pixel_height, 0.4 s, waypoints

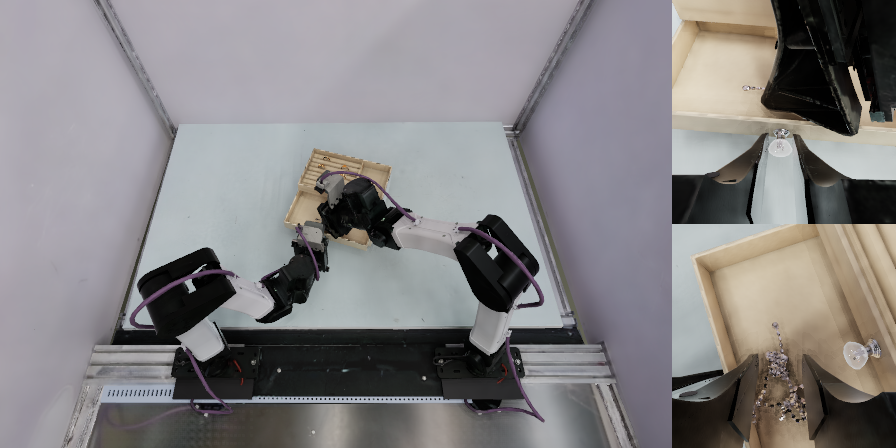R -32 851 520, -68 54 50, 61 2 80, 36. L -46 861 466, 28 17 95, 96 -5 -27, 18. Camera 952, -1 86 51, 100 1 0

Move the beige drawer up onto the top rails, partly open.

R337204183505503504501 L322240091500500500482
